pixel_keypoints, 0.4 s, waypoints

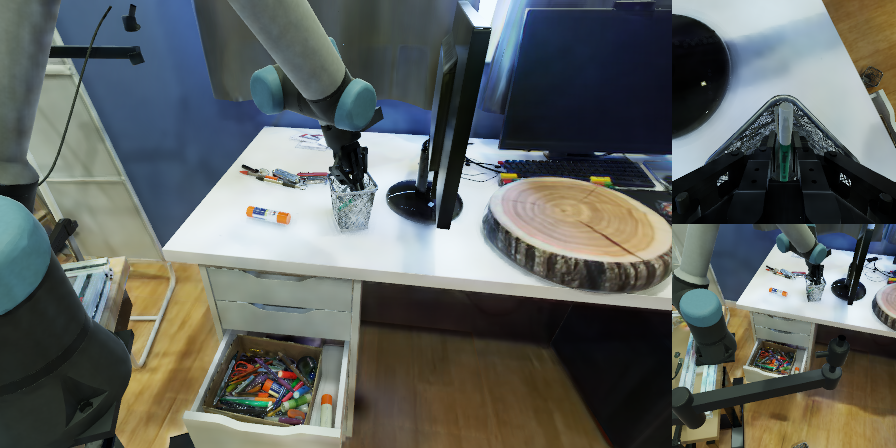R 49 -75 801, 29 88 38, -52 48 -71, 13. Camera 490, 1 -82 -57

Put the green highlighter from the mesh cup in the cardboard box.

R512282404531371405527376415
